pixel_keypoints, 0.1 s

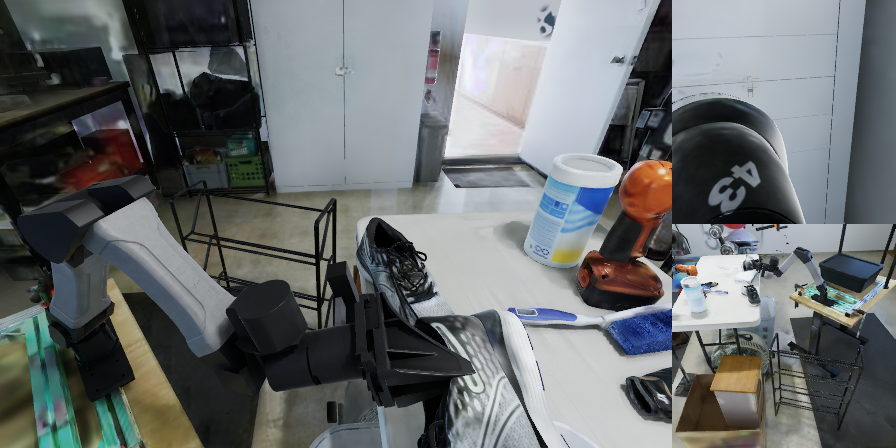R 115 138 298, 96 -23 -18, -29 -80 -53, 10. Camera 448, -2 -85 -53

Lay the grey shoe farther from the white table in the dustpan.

R533781499653729514649712533
